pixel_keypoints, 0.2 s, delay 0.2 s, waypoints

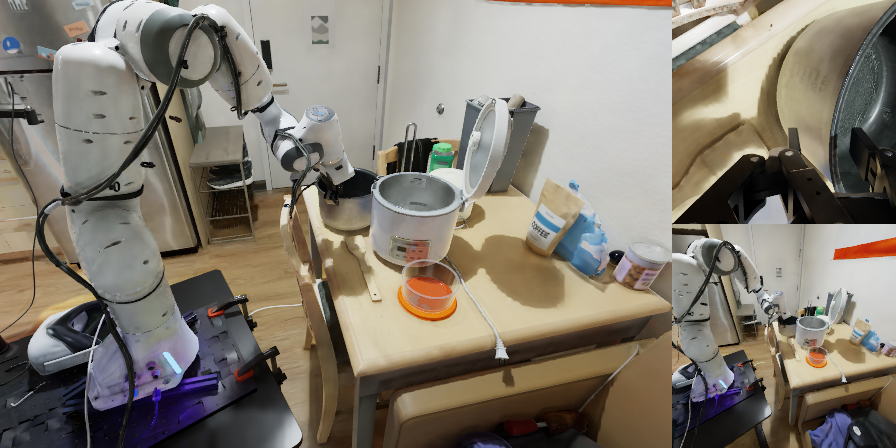R 5 -86 1102, 13 52 85, 28 -84 47, 41. Camera 702, 0 -83 -56

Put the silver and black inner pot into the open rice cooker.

R499429518501476515506450519
